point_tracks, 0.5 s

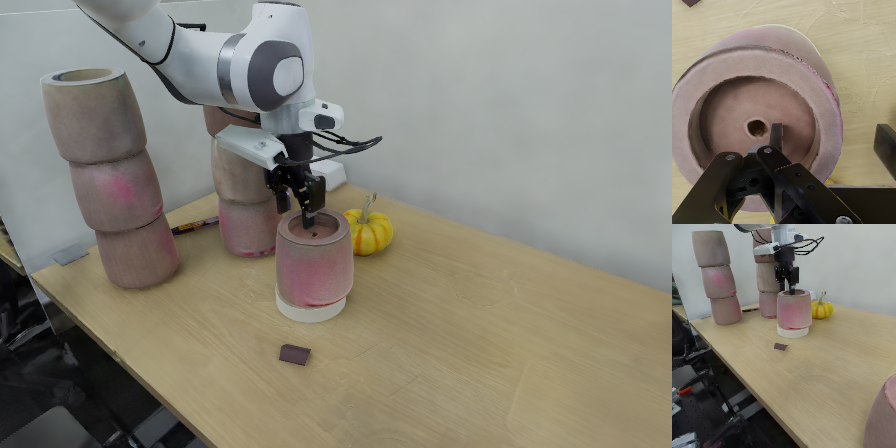R -73 -13 786, 1 85 52, -69 -37 62, 69. Camera 556, 0 -85 -52
0: (291.4, 154.5, 0.724)
1: (311.4, 226.1, 0.759)
2: (280.3, 208.2, 0.814)

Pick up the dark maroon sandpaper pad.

0: (290.2, 152.1, 0.721)
1: (309.6, 224.2, 0.757)
2: (278.7, 206.1, 0.811)
